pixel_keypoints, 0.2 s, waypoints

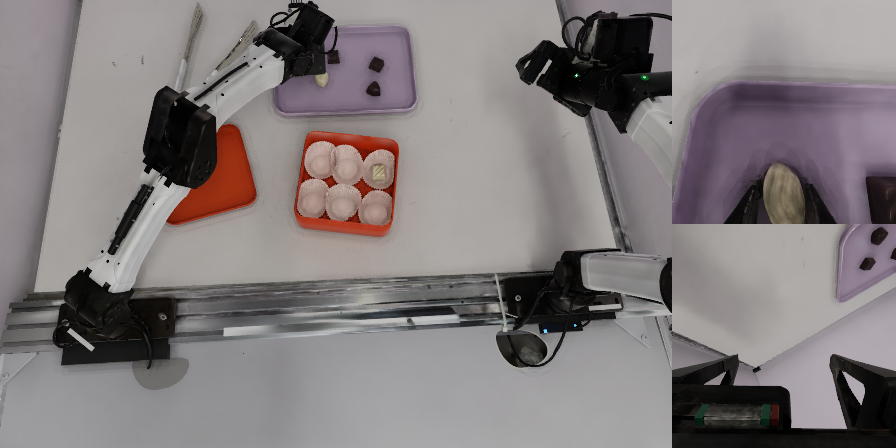R 359 -256 841, -17 -37 91, -87 -37 -32, 90. L -74 -364 1058, -3 -35 94, 100 -5 1, 25. Camera 890, 0 -34 -94

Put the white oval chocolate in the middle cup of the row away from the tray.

R750292500 L463241467476237469457239470
